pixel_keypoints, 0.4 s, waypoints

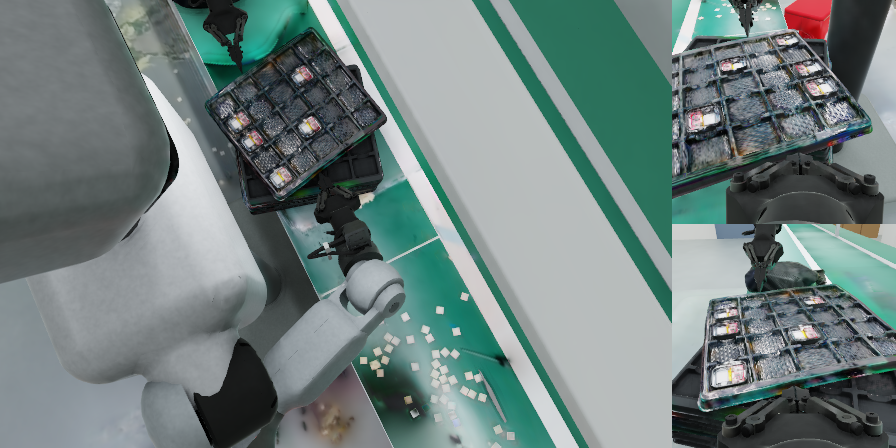R -32 -100 1070, -34 -69 64, 92 -39 6, 0. L -203 -329 1110, 21 80 56, -96 28 -5, 0. Camera 1144, 0 -18 -98

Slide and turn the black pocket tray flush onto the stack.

R492504492465447490477440491 L406185500414274498424271497
